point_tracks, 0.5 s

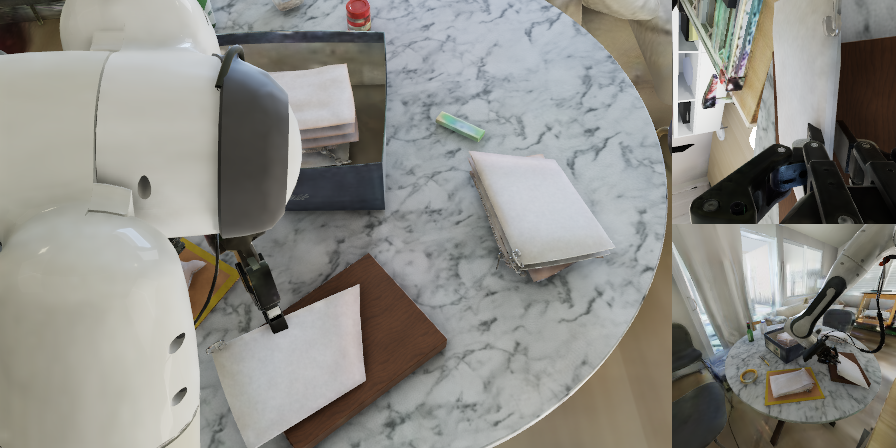R -75 131 888, 41 91 2, -21 8 97, 16. Camera 869, -9 -55 -83
0: (239.5, 240.7, 0.886)
1: (279.7, 326.6, 0.870)
2: (276.1, 324.7, 0.906)

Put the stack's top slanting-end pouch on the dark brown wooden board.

0: (243.2, 238.7, 0.898)
1: (283.0, 322.4, 0.892)
2: (281.5, 321.1, 0.911)
